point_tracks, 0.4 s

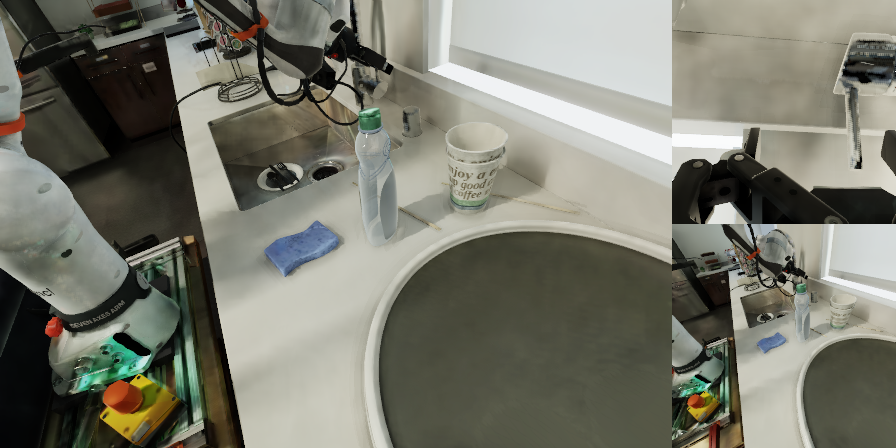R 113 -392 820, 79 12 60, -46 -53 71, 87. Camera 415, -18 -72 -67
0: (343.9, 45.7, 0.748)
1: (393.7, 71.5, 0.782)
2: (369.6, 63.3, 0.858)

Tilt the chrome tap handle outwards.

0: (349.8, 46.3, 0.756)
1: (398.0, 72.6, 0.794)
2: (373.0, 64.0, 0.869)
